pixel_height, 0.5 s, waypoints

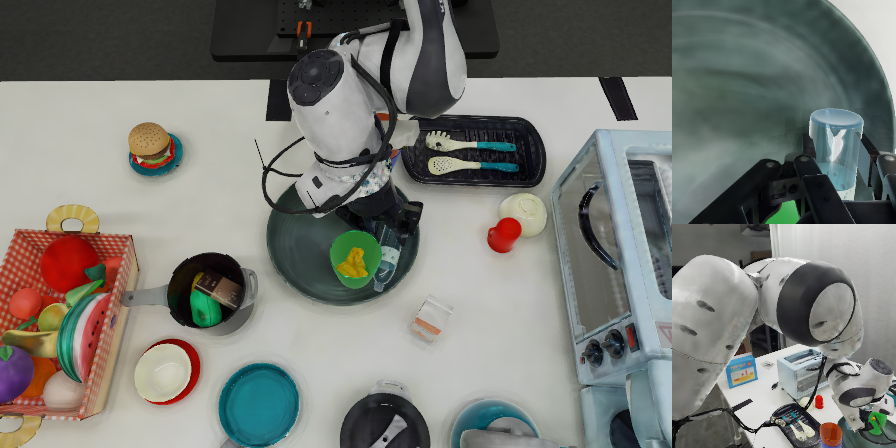R 85 725 343, 32 94 -13, 90 -35 -26, 33. Camera 756, -1 89 45, 100 1 0

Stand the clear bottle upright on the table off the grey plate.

R400218070500500500467
